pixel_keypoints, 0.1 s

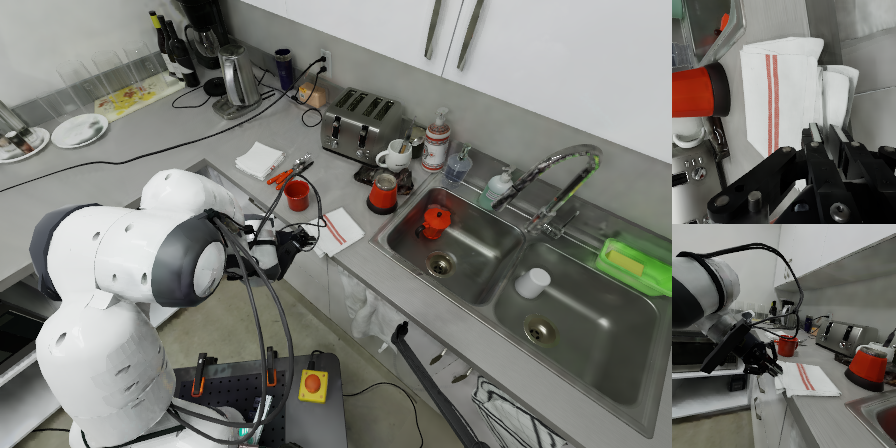R -82 58 1013, 71 1 71, -48 74 47, 13. Camera 862, 0 -59 -81

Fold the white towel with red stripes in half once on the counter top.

R446528493476524496474530490
